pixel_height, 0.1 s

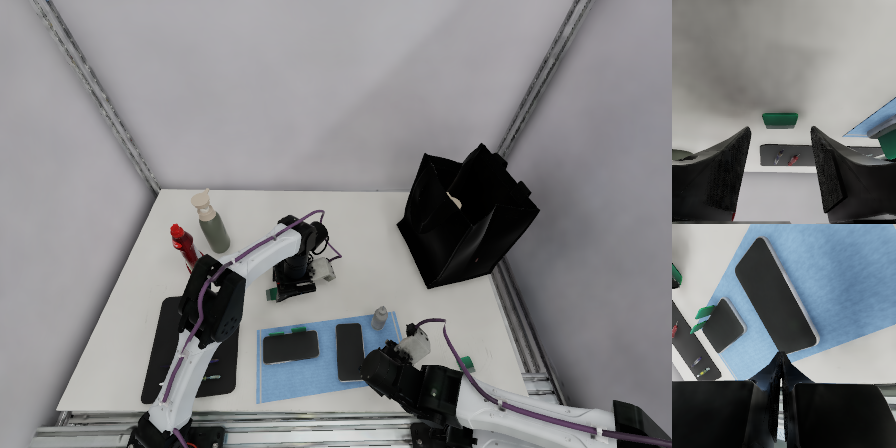R 82 773 192, -23 77 59, 71 55 -44, 0. L -142 816 409, -16 99 -5, 26 0 -97, 59. Camera 842, 2 79 62, 100 -2 0

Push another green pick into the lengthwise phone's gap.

L280290021499500505501
